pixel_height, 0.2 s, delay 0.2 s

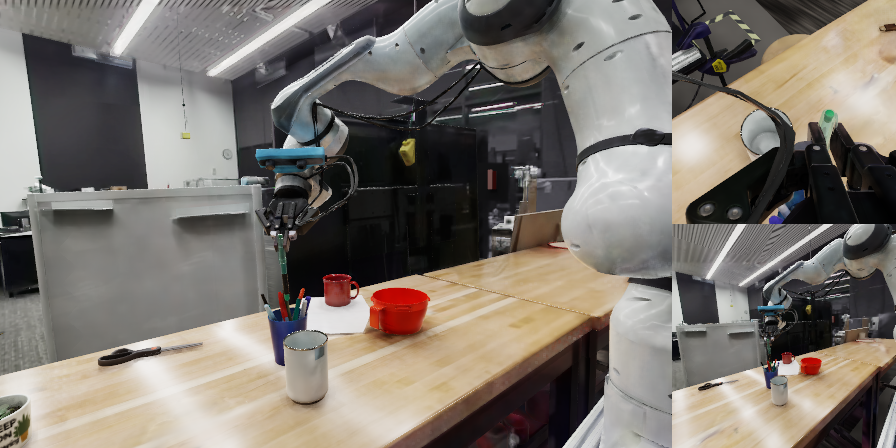R -104 89 598, -6 67 -74, -100 0 9, 13. Camera 337, 0 9 100, 100 3 0

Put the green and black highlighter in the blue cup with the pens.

R283277182502501501487
